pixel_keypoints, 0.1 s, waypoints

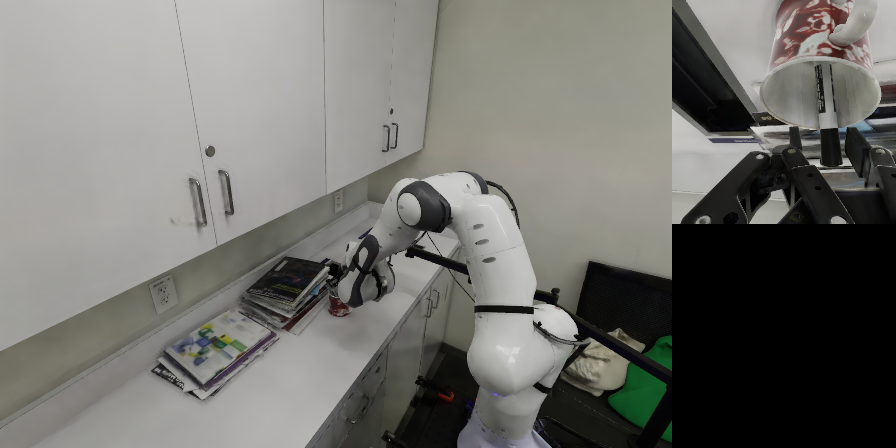R 2 228 1272, -33 47 82, -76 38 -52, 40. Camera 866, 0 -91 -42

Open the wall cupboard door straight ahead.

R514558455509570459497582459
